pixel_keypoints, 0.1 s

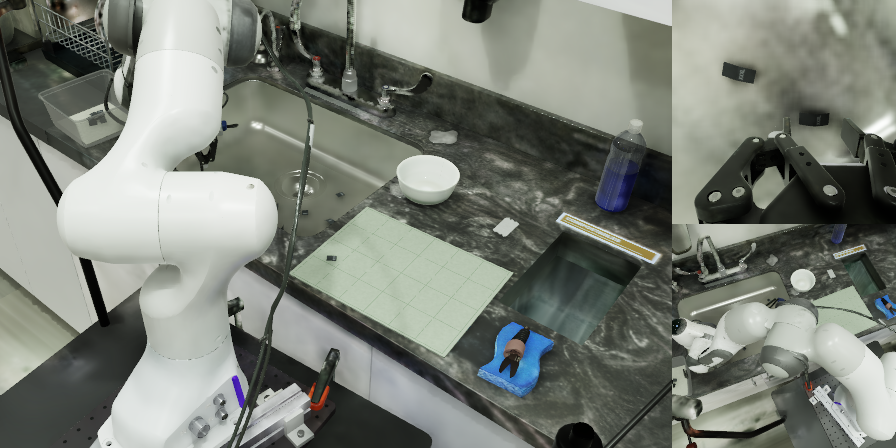R -334 -111 1641, -2 81 58, -97 11 -19, 55. Camera 830, 1 -78 -63

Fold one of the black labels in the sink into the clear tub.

R348359500369425502339433498
